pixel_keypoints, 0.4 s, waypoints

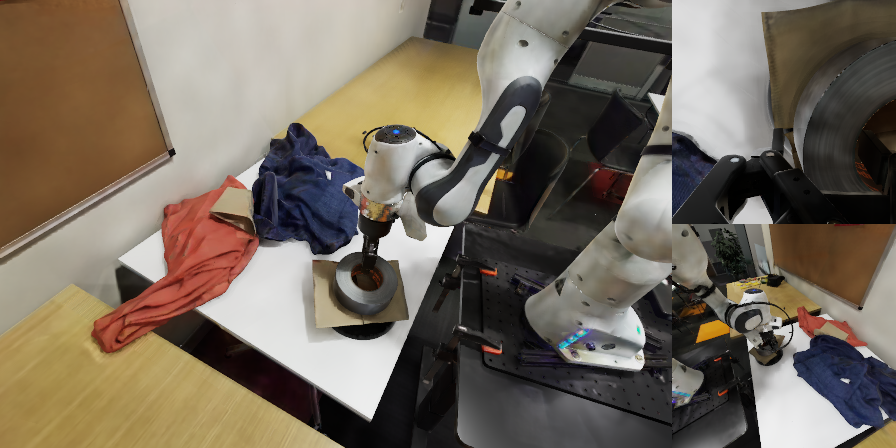R 74 90 805, -9 72 69, -12 68 -73, 60. Camera 719, 8 -72 -69

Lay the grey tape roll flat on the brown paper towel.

R543475447535513458533553447
